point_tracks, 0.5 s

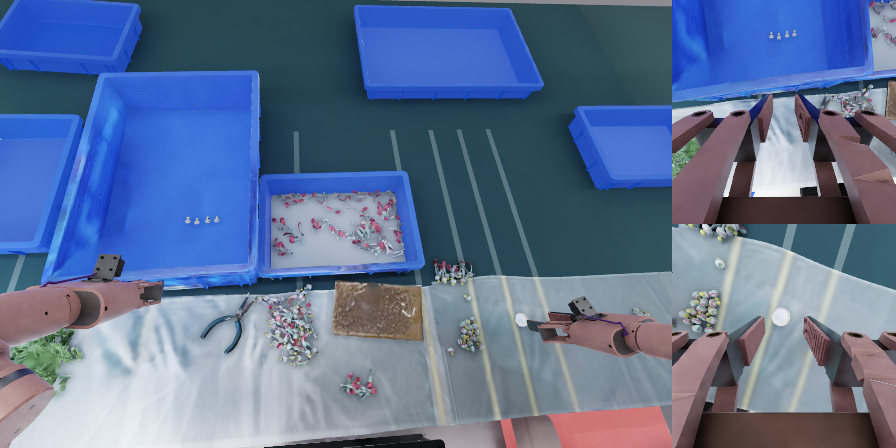R 421 197 702, -15 15 98, 95 -27 19, 44. L -304 102 558, -5 7 100, 100 5 5, 25. Camera 755, 6 -43 -90
0: (596.3, 330.1, 0.585)
1: (530.8, 326.5, 0.696)
2: (556.9, 316.5, 0.708)
10: (100.4, 298.2, 0.439)
11: (161.3, 287.8, 0.559)
12: (132.8, 286.6, 0.557)

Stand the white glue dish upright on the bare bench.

0: (669.7, 352.6, 0.514)
1: (583.4, 344.0, 0.625)
2: (612.0, 332.4, 0.637)
10: (100.3, 298.1, 0.439)
11: (161.6, 287.7, 0.559)
12: (132.2, 286.5, 0.557)
